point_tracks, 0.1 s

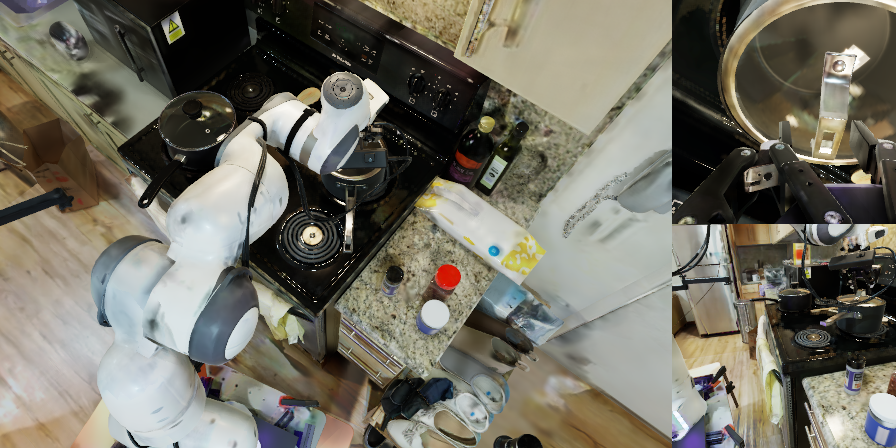R 47 -205 1067, 11 6 99, -99 2 10, 48. Camera 1007, 1 -45 -89
0: (351.6, 127.4, 0.948)
1: (368.7, 140.7, 1.063)
2: (341.4, 141.8, 1.070)

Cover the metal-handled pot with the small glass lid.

0: (351.7, 127.1, 0.947)
1: (360.4, 141.1, 1.064)
2: (349.2, 141.4, 1.067)
